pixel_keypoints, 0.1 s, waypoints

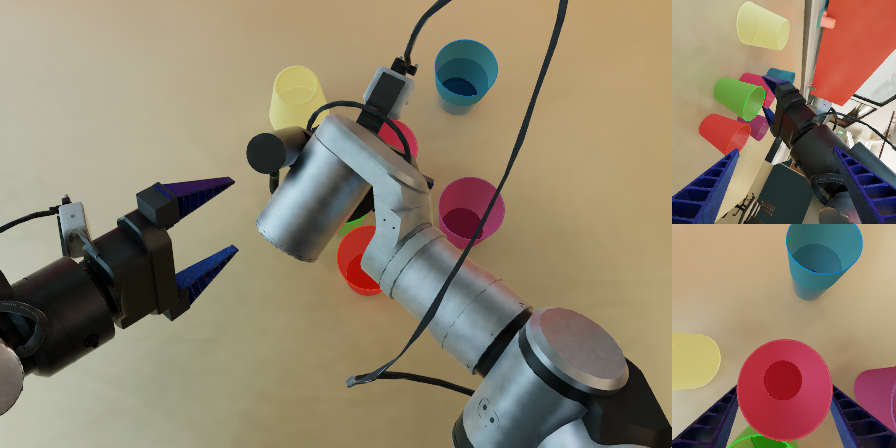R 53 -80 1033, 24 -23 94, 90 43 -12, 80. L -112 -6 880, 70 -49 53, 4 -70 -71, 95. Camera 1032, 0 -29 -96

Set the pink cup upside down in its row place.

R525424499527382496565409502 L293585499387432501393547497
